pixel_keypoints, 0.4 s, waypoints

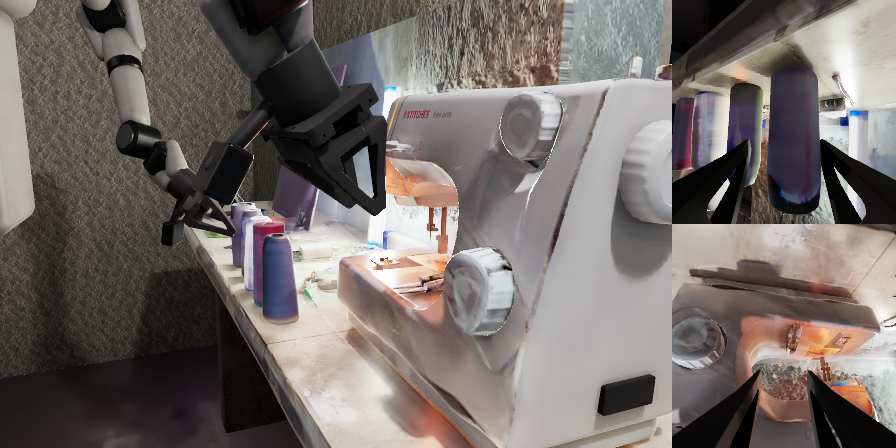R 22 -23 442, 47 77 43, -49 -18 85, 39. L -176 4 899, 79 62 -5, 21 -18 96, 61. Camera 256, 0 -98 -20

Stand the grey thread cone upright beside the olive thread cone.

R455276500546469495507454504 L333387499397444512374455490
